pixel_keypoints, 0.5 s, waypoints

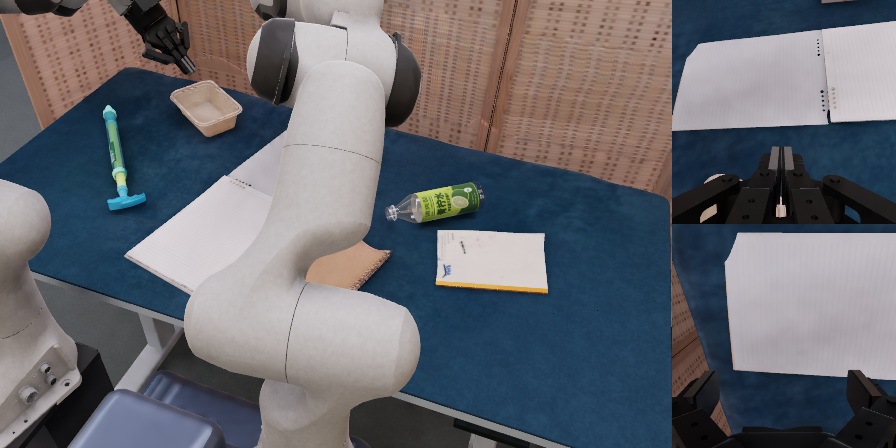R -48 -322 1365, -6 62 78, -54 63 -55, 85. L -322 -340 1356, 57 74 35, -55 66 -50, 1. Camera 884, 0 -74 -67

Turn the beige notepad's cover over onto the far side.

R480208502492260503463299501 L314194500350268501354262499
